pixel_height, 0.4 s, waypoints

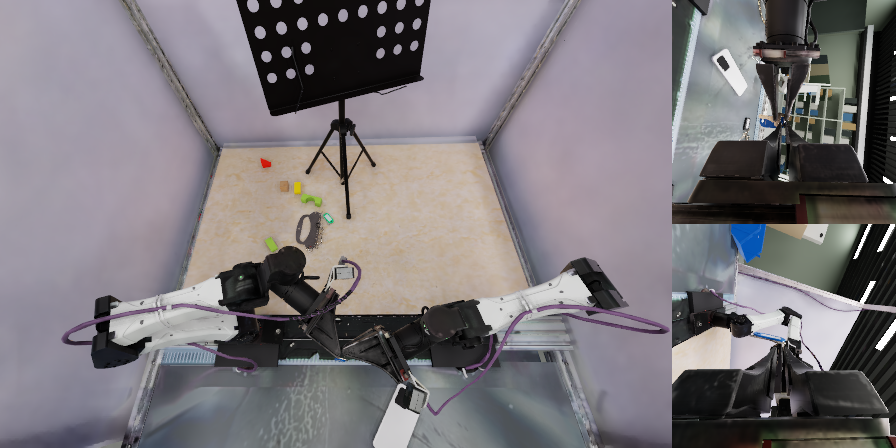R 6 603 37, -90 4 -44, 9 -96 -26, 13. L -22 594 47, 79 25 -56, 13 -96 -24, 3. Camera 860, -3 87 48, 100 4 0

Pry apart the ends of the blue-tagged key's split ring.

R351356259500499500499 L336347266500500500497
